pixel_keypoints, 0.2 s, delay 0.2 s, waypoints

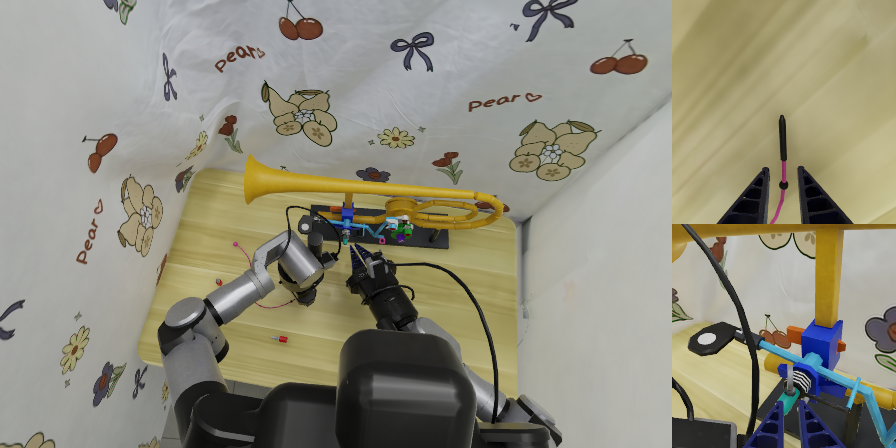R 45 57 1166, -44 -73 52, 90 -37 24, 11. L -103 193 1302, -1 41 91, 59 74 -32, 20. Camera 1292, 1 -41 -91

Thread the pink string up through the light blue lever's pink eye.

R542593499514538500523532499 L460588508466614508459600506
